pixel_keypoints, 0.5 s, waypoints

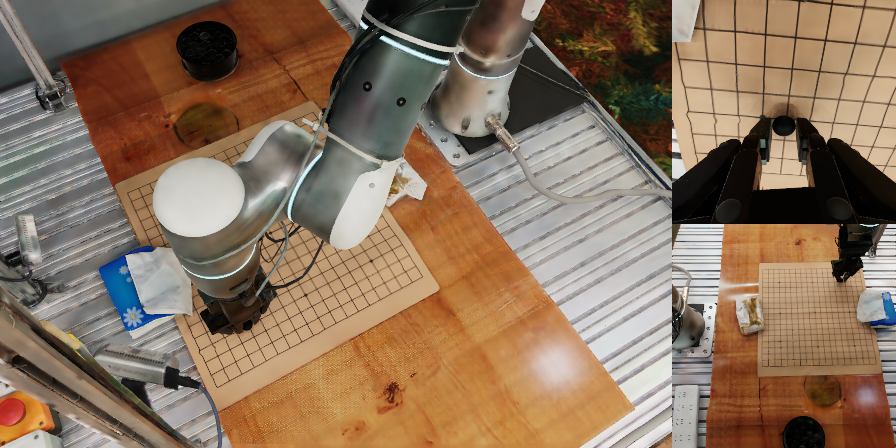R -154 168 996, -2 47 88, 82 -49 28, 19. Camera 991, 2 -46 -89

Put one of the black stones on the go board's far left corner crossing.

R402611507406654508418641504
